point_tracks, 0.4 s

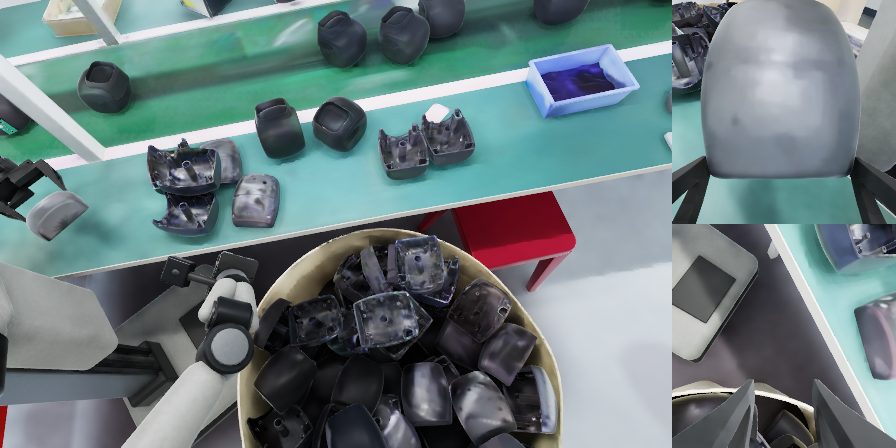R -208 99 705, -34 -6 94, 31 -95 5, 36. L -621 -38 784, 79 61 -5, -57 72 -39, 88. Camera 752, -10 -39 -92
0: (232.8, 289.4, 0.592)
1: (223.7, 289.1, 0.703)
2: (233.2, 261.4, 0.706)
10: (5.2, 172.8, 0.790)
11: (24.5, 224.2, 0.763)
12: (68.7, 189.0, 0.805)

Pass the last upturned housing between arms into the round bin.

0: (215.3, 282.7, 0.599)
1: (193.1, 274.2, 0.697)
2: (207.3, 248.1, 0.700)
10: (29.0, 179.8, 0.785)
11: (46.5, 220.4, 0.739)
12: (76.0, 199.1, 0.766)
